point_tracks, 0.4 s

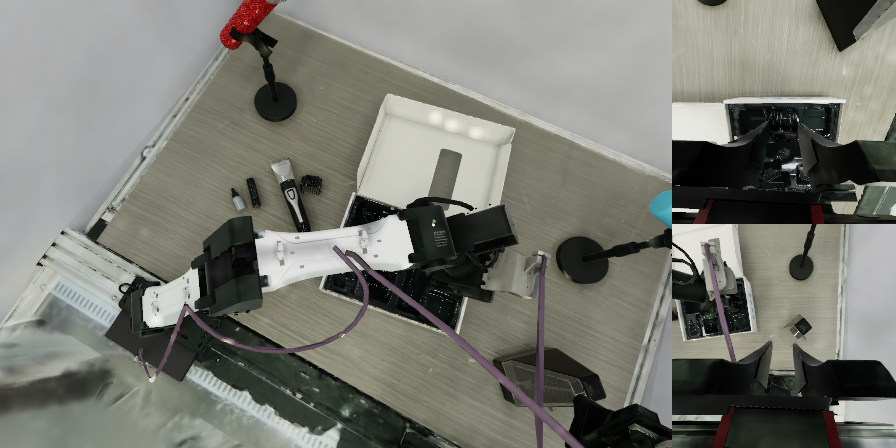R 320 229 441, 35 -48 81, 89 44 -12, 35. L 225 93 669, 57 41 71, -34 91 -26, 47. Camera 770, -1 -26 -97
0: (630.4, 527.4, 0.344)
1: (578.0, 401.8, 0.444)
2: (622.6, 424.9, 0.438)
10: (433.6, 251.1, 0.584)
11: (453.6, 291.8, 0.661)
12: (462.7, 257.7, 0.678)

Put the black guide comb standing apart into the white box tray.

0: (630.3, 527.3, 0.344)
1: (577.7, 401.6, 0.444)
2: (622.9, 425.0, 0.438)
10: (430.2, 252.7, 0.593)
11: (451.1, 290.7, 0.671)
12: (459.2, 259.3, 0.687)
